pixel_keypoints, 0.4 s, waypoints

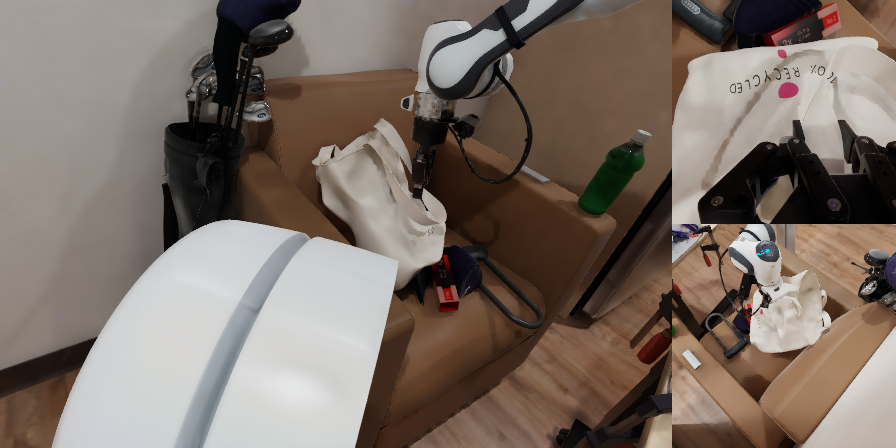R 193 -77 882, -6 90 43, -41 37 -84, 34. Camera 482, 9 -79 -60

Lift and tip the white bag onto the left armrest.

R592371497586447481583451513
